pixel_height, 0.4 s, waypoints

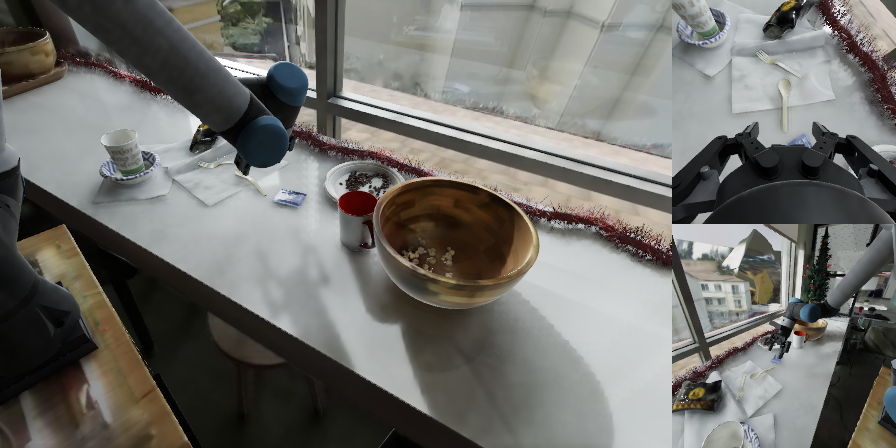R -174 491 755, -33 86 38, 76 0 65, 84. Camera 587, 1 67 74, 100 -2 0

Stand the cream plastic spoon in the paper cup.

R255181022500500499445
